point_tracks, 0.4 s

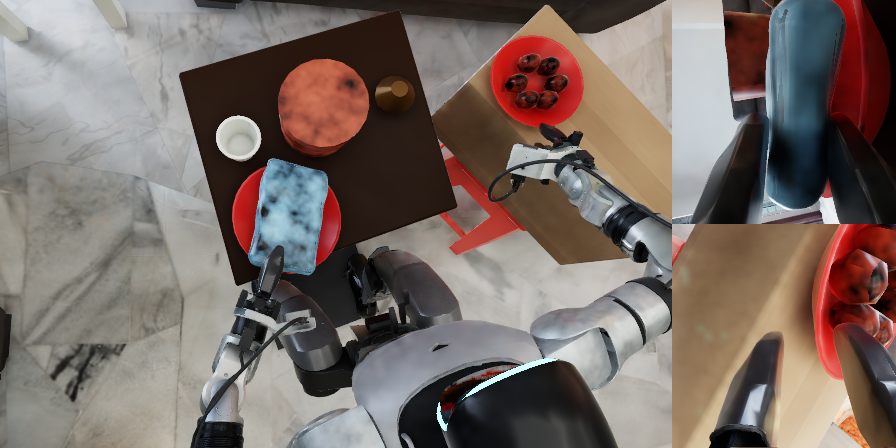R 362 -152 919, -10 -59 80, 8 -81 -58, 27. L -89 49 789, 30 -89 33, -21 27 94, 27. Camera 1615, 13 -8 -99
0: (573.7, 172.2, 0.823)
1: (537.8, 149.6, 0.933)
2: (546.1, 125.3, 0.905)
10: (248.6, 332.8, 0.749)
11: (275.4, 259.5, 0.811)
12: (278.7, 252.7, 0.766)

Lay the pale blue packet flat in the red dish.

0: (573.6, 172.2, 0.823)
1: (537.7, 149.4, 0.933)
2: (545.9, 125.6, 0.906)
10: (249.3, 331.4, 0.744)
11: (275.4, 259.7, 0.814)
12: (280.0, 249.8, 0.759)
